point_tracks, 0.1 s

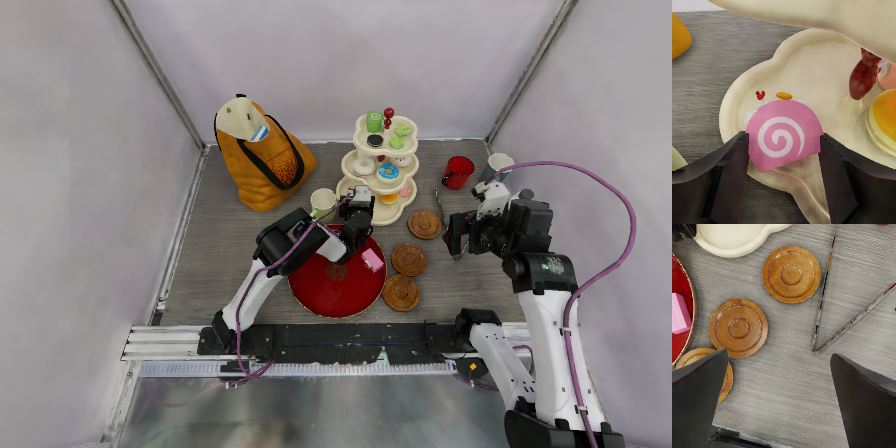R 312 20 709, -20 -36 91, 96 -24 11, 82. L 66 -84 969, 3 -83 56, 100 2 -2, 54. Camera 854, -2 -50 -87
0: (497.1, 254.4, 0.600)
1: (443.6, 237.3, 0.704)
2: (481.5, 227.2, 0.715)
10: (356.0, 229.0, 0.903)
11: (366.7, 199.2, 0.969)
12: (344.7, 198.8, 0.970)

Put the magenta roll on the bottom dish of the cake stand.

0: (497.1, 254.5, 0.600)
1: (443.4, 237.4, 0.704)
2: (481.6, 227.2, 0.715)
10: (355.4, 229.1, 0.907)
11: (364.8, 199.3, 0.972)
12: (346.3, 198.9, 0.974)
